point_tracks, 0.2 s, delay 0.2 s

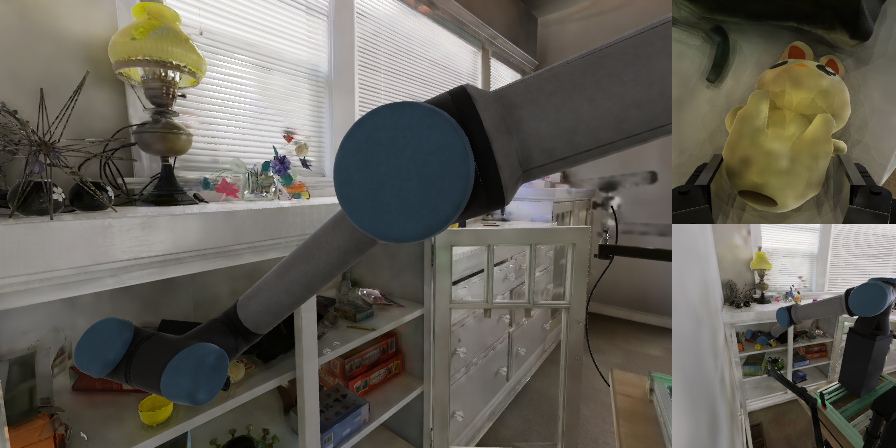R -259 329 674, 20 57 80, 97 0 -25, 54. Camera 421, -2 -99 -11
0: (176.4, 370.6, 0.578)
1: (195.5, 380.6, 0.683)
2: (226.7, 385.0, 0.665)

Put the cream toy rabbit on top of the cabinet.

0: (175.1, 365.5, 0.565)
1: (202.9, 377.7, 0.665)
2: (217.4, 379.6, 0.657)
